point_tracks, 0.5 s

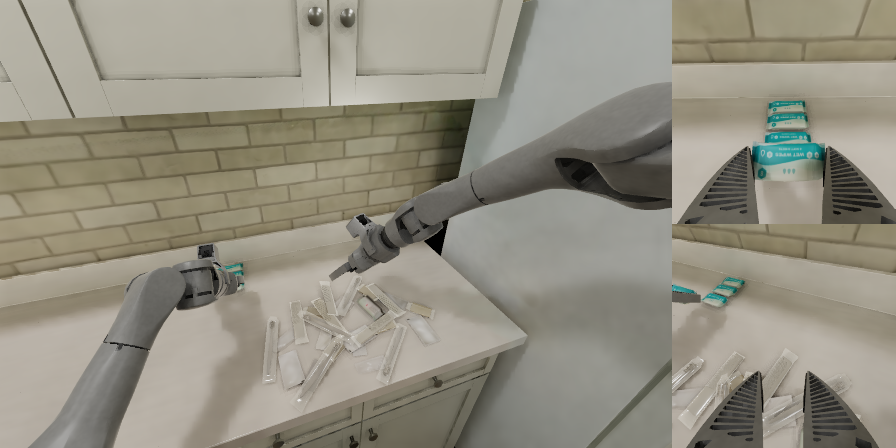R 15 146 820, -47 47 75, 72 -29 63, 56. L -337 182 820, -23 22 95, 95 -17 26, 94. Base. Camera 651, -1 -86 -50
0: (362.4, 257.2, 0.731)
1: (331.8, 277.6, 0.796)
2: (349.5, 267.5, 0.844)
10: (216.8, 283.7, 0.706)
11: (244.0, 280.0, 0.835)
12: (204.1, 288.5, 0.805)
base: (0.000, 0.000, 0.000)

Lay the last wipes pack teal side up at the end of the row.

0: (386.3, 275.1, 0.711)
1: (361.1, 301.1, 0.779)
2: (380.5, 289.7, 0.819)
10: (216.7, 283.7, 0.706)
11: (243.0, 280.3, 0.834)
12: (205.1, 288.3, 0.805)
